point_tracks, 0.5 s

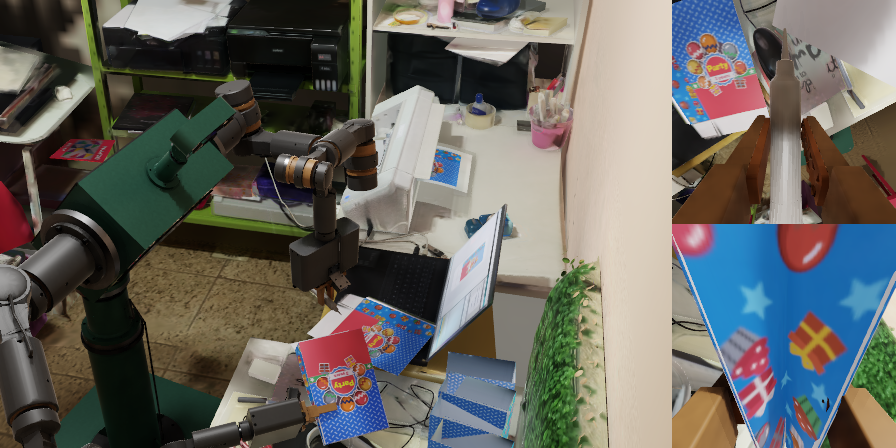R -14 337 1514, 95 -19 26, 16 -43 -89, 23. L -20 142 1642, 0 82 58, -75 38 -54, 15. Base. Camera 1283, 0 -82 -58
0: (264.2, 426.3, 1.483)
1: (326.8, 412.6, 1.533)
2: (330.3, 407.1, 1.495)
10: (325.1, 247.5, 1.573)
11: (318.9, 300.4, 1.633)
12: (332.5, 292.6, 1.652)
base: (0.000, 0.000, 0.000)

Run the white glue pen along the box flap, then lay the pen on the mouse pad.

0: (264.3, 426.3, 1.483)
1: (327.9, 411.3, 1.522)
2: (329.5, 408.7, 1.504)
10: (329.0, 262.0, 1.570)
11: (325.3, 312.7, 1.634)
12: (333.0, 308.2, 1.645)
base: (0.000, 0.000, 0.001)
